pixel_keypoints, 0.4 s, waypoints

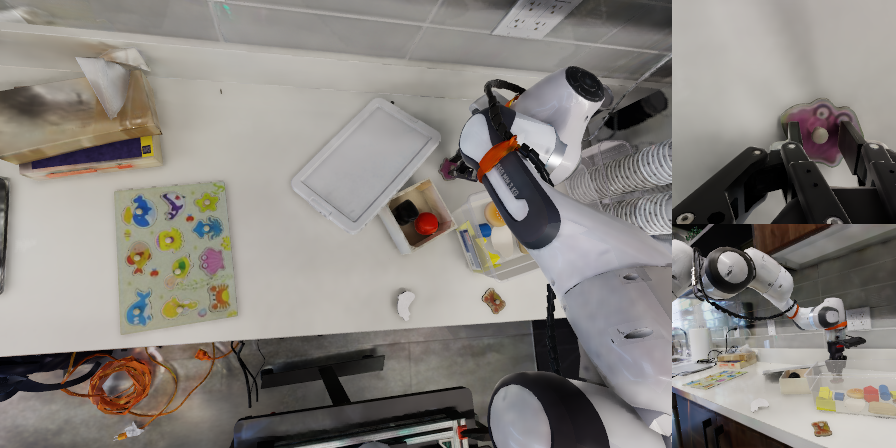R 302 -148 776, -17 17 97, -18 96 -20, 32. Camera 700, 17 -16 -97

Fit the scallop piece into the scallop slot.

R648385503618409499618419507
